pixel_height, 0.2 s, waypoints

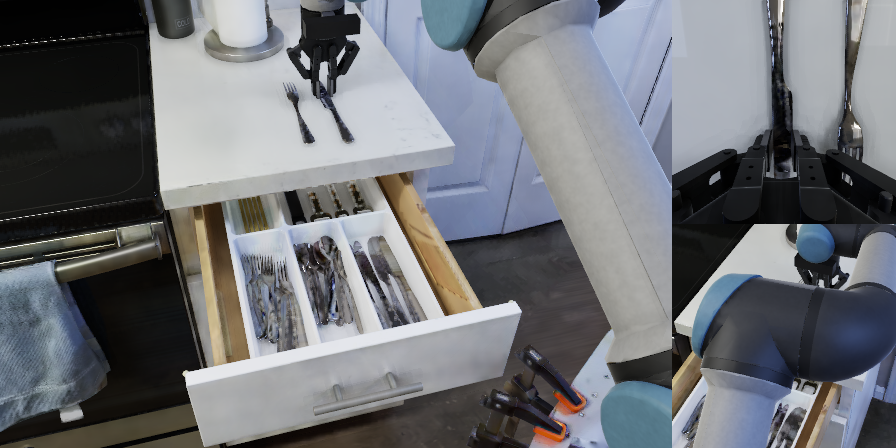R -23 562 1018, 0 100 0, -97 0 -24, 17. Camera 584, 0 66 75, 100 0 0

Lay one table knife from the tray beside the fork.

R324087022500500500514
